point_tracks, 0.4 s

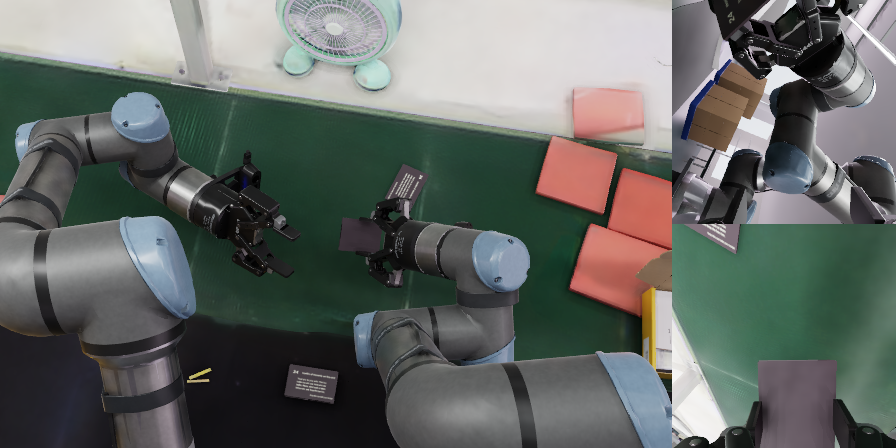R 48 20 1354, -57 -10 82, -12 99 3, 51. L -66 45 1241, 81 47 -35, 15 -75 -65, 71. Camera 1393, 0 -40 -91
0: (413.1, 245.4, 1.256)
1: (368.1, 214.8, 1.353)
2: (362.7, 258.4, 1.355)
10: (229.8, 217.0, 1.284)
11: (295.3, 231.7, 1.212)
12: (288.2, 276.2, 1.271)

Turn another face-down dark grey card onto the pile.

0: (407.2, 291.6, 1.204)
1: (343.8, 240.6, 1.247)
2: (339.5, 274.1, 1.278)
10: (230.0, 217.4, 1.284)
11: (295.4, 231.9, 1.213)
12: (288.5, 276.3, 1.271)
